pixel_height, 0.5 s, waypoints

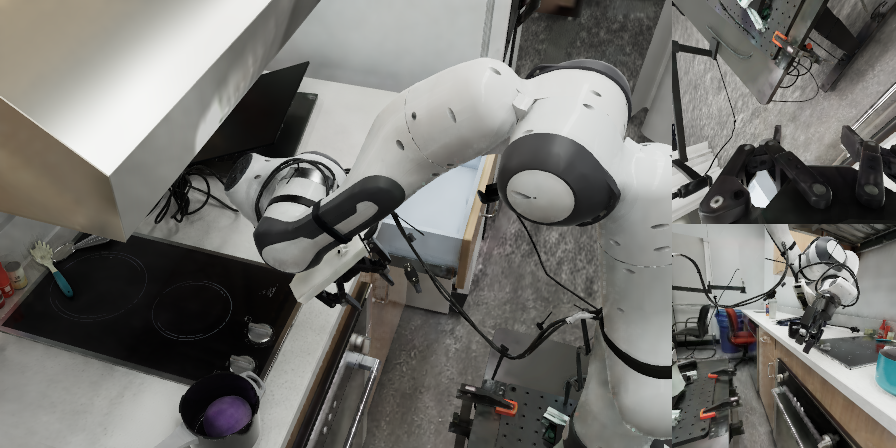R 65 922 859, 62 79 2, -76 60 -25, 70. Camera 1176, 0 66 75, 100 0 0

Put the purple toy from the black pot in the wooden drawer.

R263328302512559542499
